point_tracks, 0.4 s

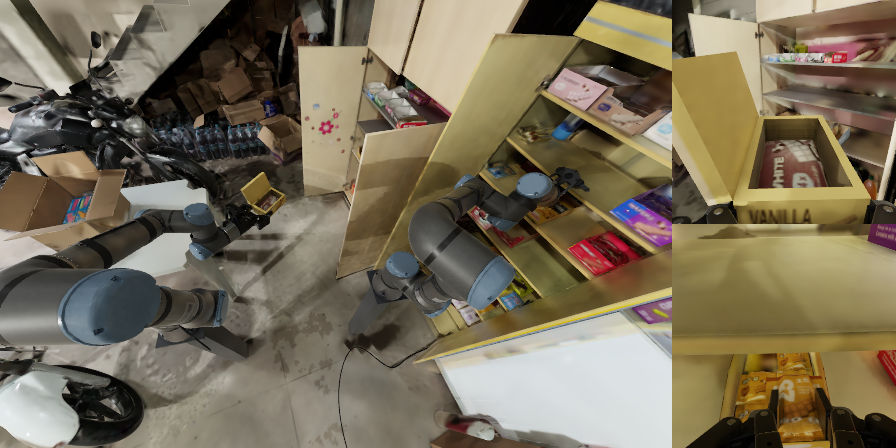R 816 -86 857, 77 10 63, 34 78 -53, 34. L -311 -69 984, 49 -52 70, 85 46 -26, 79. Camera 1188, 10 -59 -80
0: (545.2, 195.9, 0.782)
1: (545.3, 196.3, 0.871)
2: (557.3, 206.6, 0.843)
10: (243.0, 222.3, 0.900)
11: (273.4, 213.3, 0.971)
12: (255.9, 203.1, 0.997)

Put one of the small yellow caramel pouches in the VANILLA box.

0: (545.1, 195.9, 0.782)
1: (547.1, 197.9, 0.867)
2: (555.4, 205.0, 0.847)
10: (242.0, 225.2, 0.899)
11: (270.4, 214.9, 0.975)
12: (255.8, 206.7, 0.994)
